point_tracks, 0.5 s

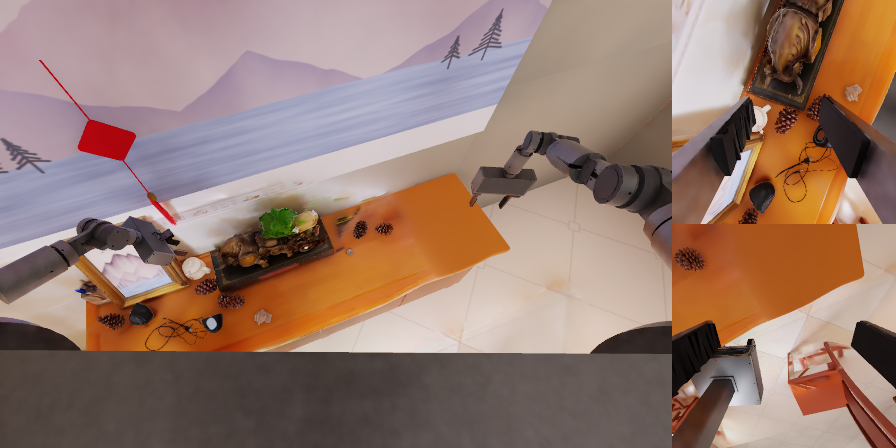R 532 -71 1129, -1 52 86, 100 6 -3, 96. L -533 81 1089, 30 23 92, 67 64 -38, 47. Base. Camera 1355, 0 -51 -86
0: (502.0, 182.4, 1.027)
1: (470.1, 202.8, 1.131)
2: (503.3, 204.7, 1.128)
10: (149.7, 241.6, 0.978)
11: (184.2, 254.6, 1.076)
12: (174.6, 241.5, 1.102)
base: (0.000, 0.000, 0.000)

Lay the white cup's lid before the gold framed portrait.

0: (500.7, 181.4, 1.039)
1: (469.6, 203.8, 1.138)
2: (502.7, 206.0, 1.135)
10: (150.9, 240.8, 0.984)
11: (184.2, 255.5, 1.081)
12: (175.7, 242.0, 1.108)
